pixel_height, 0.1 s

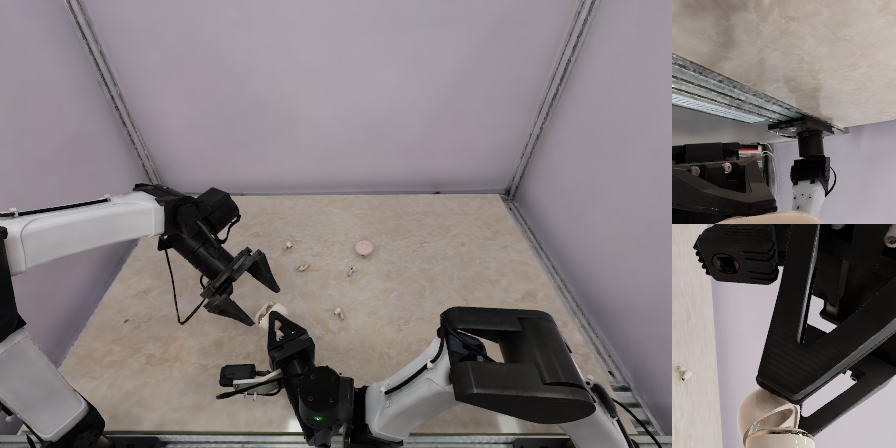R -115 521 325, -48 -4 88, 8 -100 -1, 23. L -146 509 360, 69 63 -35, 48 -4 88, 72. Camera 674, -1 67 75, 100 2 0

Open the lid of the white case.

R277327146499499495477 L258306170494502500499
